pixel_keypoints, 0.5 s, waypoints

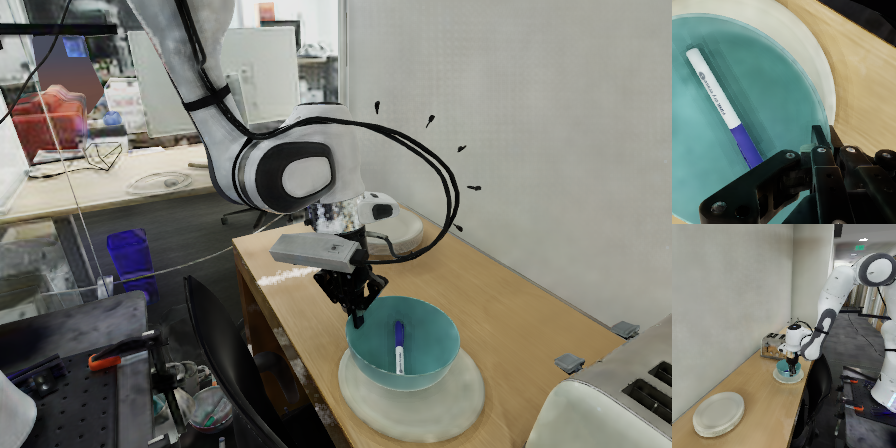R 33 157 649, 16 93 33, -81 -6 58, 5. Camera 514, -1 -89 -46

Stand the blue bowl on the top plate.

R519564485535663491525659486
